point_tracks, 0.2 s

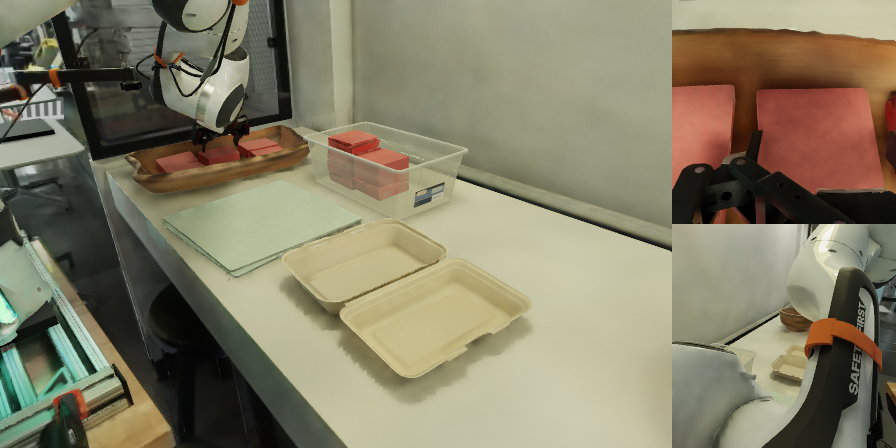R -320 -210 1248, -29 45 84, 86 -27 44, 88. Camera 409, -5 -89 -45
0: (222.7, 118.7, 1.147)
1: (199.4, 151.0, 1.224)
2: (237.9, 143.4, 1.272)

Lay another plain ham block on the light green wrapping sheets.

0: (222.5, 118.8, 1.147)
1: (199.1, 150.9, 1.224)
2: (237.6, 143.4, 1.272)
